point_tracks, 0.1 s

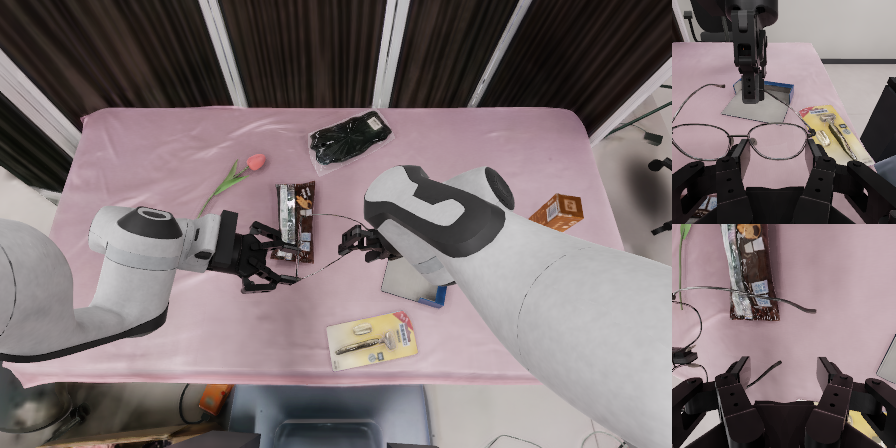R 43 59 774, -56 33 76, 83 26 50, 60. L -87 78 738, 88 22 42, -3 91 -41, 50. Camera 866, 2 -40 -92
0: (397.6, 234.5, 0.683)
1: (341.2, 248.3, 0.754)
2: (372.6, 257.1, 0.793)
10: (229.5, 252.6, 0.688)
11: (289.6, 281.9, 0.724)
12: (292.6, 247.6, 0.752)

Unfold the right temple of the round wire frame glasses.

0: (399.5, 255.0, 0.659)
1: (341.4, 267.1, 0.731)
2: (374.0, 275.1, 0.770)
10: (229.4, 252.7, 0.688)
11: (290.4, 271.8, 0.732)
12: (291.7, 257.1, 0.744)
